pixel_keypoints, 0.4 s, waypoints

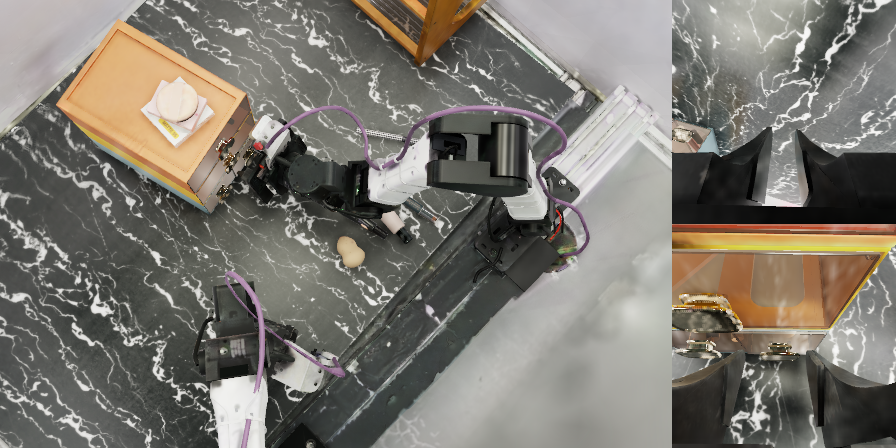R -141 -115 1260, -81 -43 39, 52 -83 17, 63. L -140 169 1164, 11 7 99, -31 95 -3, 22. Camera 1264, 0 -20 -98

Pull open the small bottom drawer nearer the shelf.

R472441503402431505431367505 L392671500408678500416644500
